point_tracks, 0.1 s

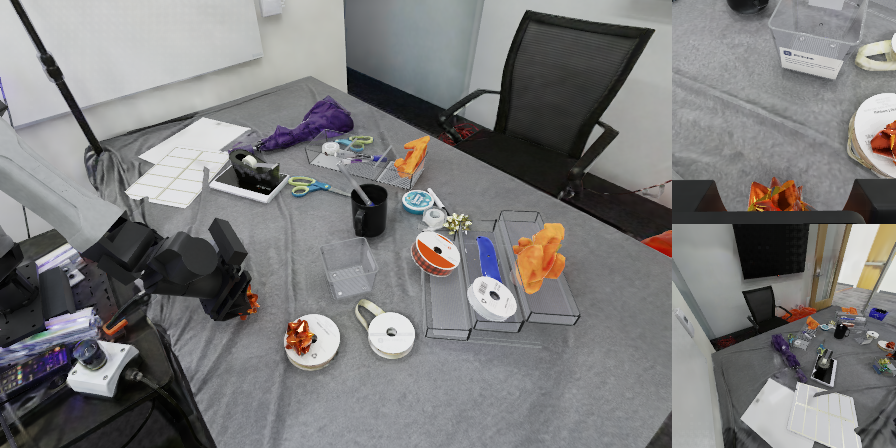R -178 154 718, 64 23 74, 53 57 -63, 32. Camera 623, -6 -74 -67
0: (183.7, 299.9, 0.630)
1: (237.6, 295.4, 0.735)
2: (247.7, 314.6, 0.702)

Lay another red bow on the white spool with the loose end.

0: (179.7, 274.6, 0.587)
1: (240.9, 275.2, 0.686)
2: (249.4, 293.8, 0.654)
